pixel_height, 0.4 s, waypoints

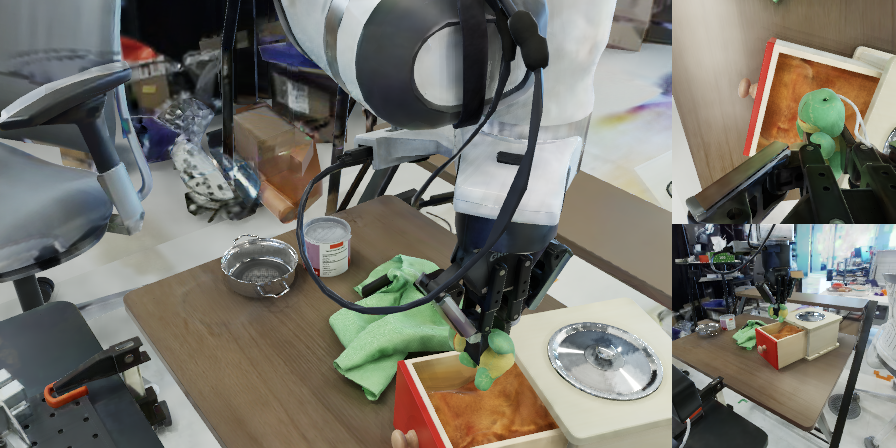R 126 392 424, 0 100 0, 88 0 47, 18. Camera 546, 0 54 84, 100 0 0

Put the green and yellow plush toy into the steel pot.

R410282136500450501482
